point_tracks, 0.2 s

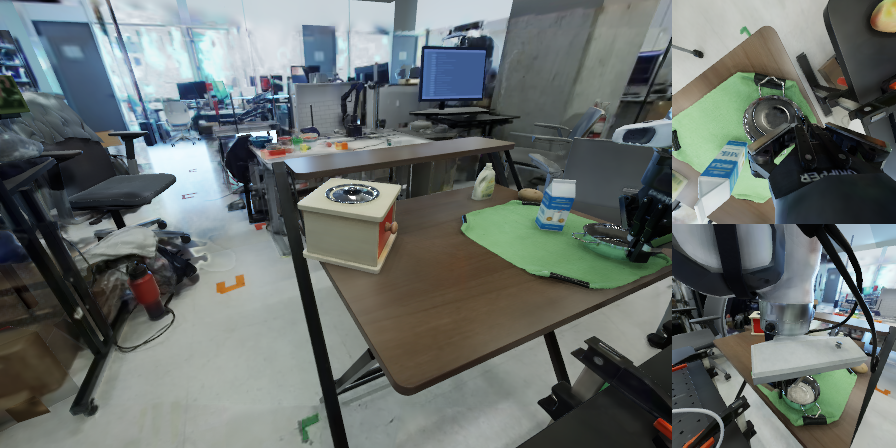R 501 49 450, 3 89 46, -14 46 -88, 9. Camera 288, -3 -89 -46
0: (677.0, 184.6, 0.395)
1: (630.5, 248.9, 0.463)
2: (645.0, 258.5, 0.437)

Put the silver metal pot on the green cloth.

0: (676.1, 184.4, 0.395)
1: (630.7, 249.5, 0.460)
2: (643.0, 257.6, 0.439)
